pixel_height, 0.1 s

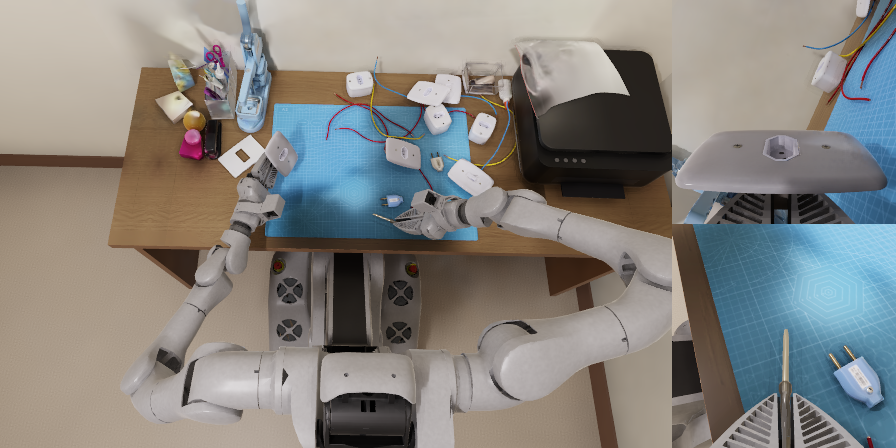R 198 1203 439, -52 83 20, 36 0 93, 8. L -154 1158 629, 29 8 95, 42 88 -20, 12. Camera 1252, 2 94 34, 100 -2 0

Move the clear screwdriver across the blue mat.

R388222054500515500496 L274153093500500500488
